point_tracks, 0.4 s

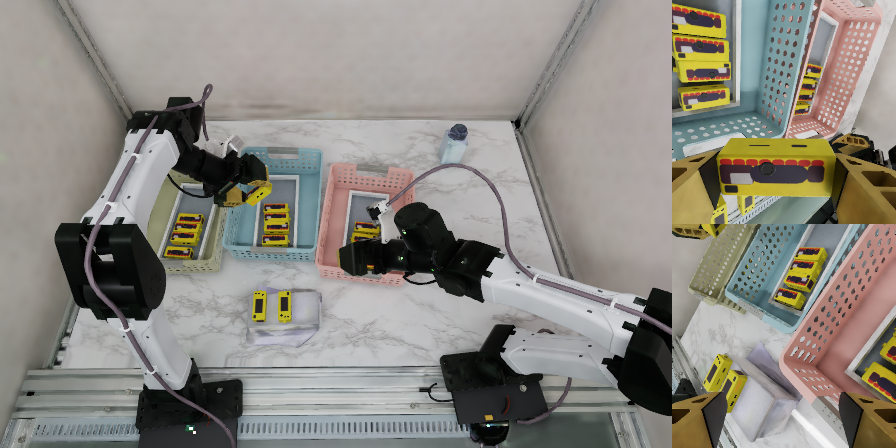R 33 56 776, -75 0 66, 65 -13 75, 70. L -165 -68 806, 65 31 69, 74 -45 -50, 60. Camera 856, 1 -51 -86
0: (404.9, 255.7, 0.697)
1: (337.7, 256.6, 0.743)
2: (365.9, 248.2, 0.810)
10: (204.4, 167.0, 0.723)
11: (268.8, 181.0, 0.786)
12: (244.0, 200.2, 0.826)

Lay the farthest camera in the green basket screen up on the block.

0: (416.9, 225.7, 0.702)
1: (346.4, 221.6, 0.686)
2: (357.8, 202.5, 0.764)
10: (252.6, 190.9, 0.707)
11: (321.5, 185.5, 0.713)
12: (313.7, 216.3, 0.751)
